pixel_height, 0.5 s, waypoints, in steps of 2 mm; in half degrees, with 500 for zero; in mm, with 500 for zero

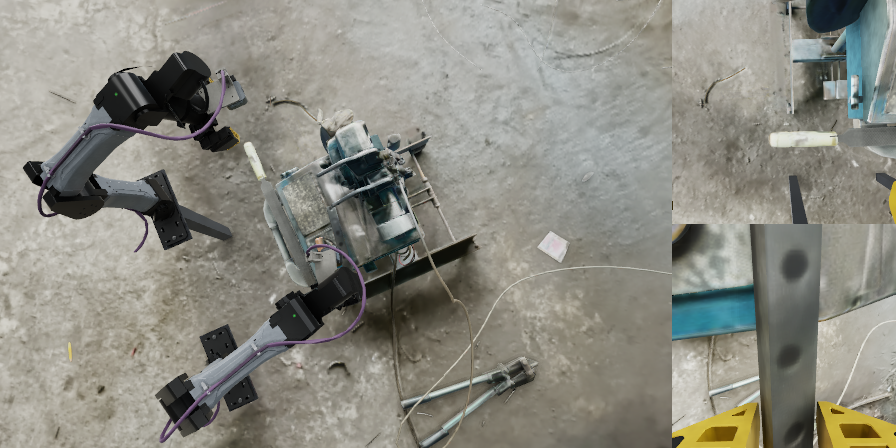R 34 1057 -15, 46 85 25, 82 -52 24, 21. L -235 931 339, 44 88 18, 40 -1 -92, 93. Camera 1962, 0 99 12, 100 0 0

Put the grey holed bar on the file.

R313299449501480498479
